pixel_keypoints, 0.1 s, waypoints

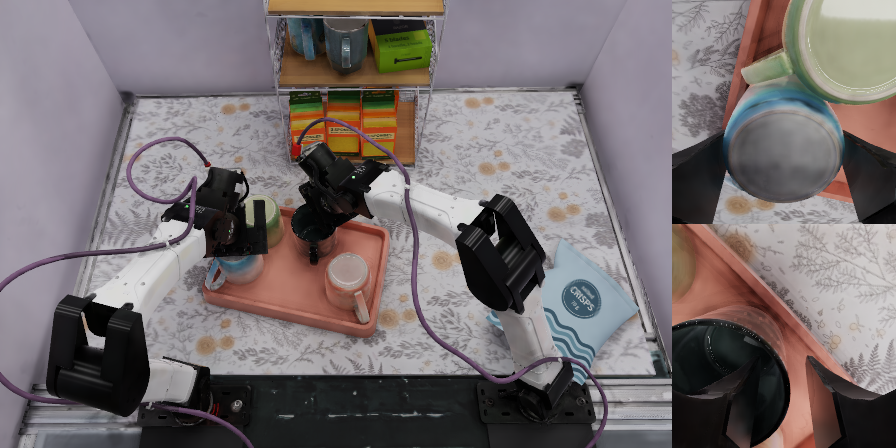R -10 -12 1047, -26 4 97, 85 -47 25, 36. L -195 47 1005, 0 4 100, 100 -7 1, 86. Camera 975, -3 -50 -86

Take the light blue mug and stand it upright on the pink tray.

R518480466487497469513474471 L385536487416534489383538489
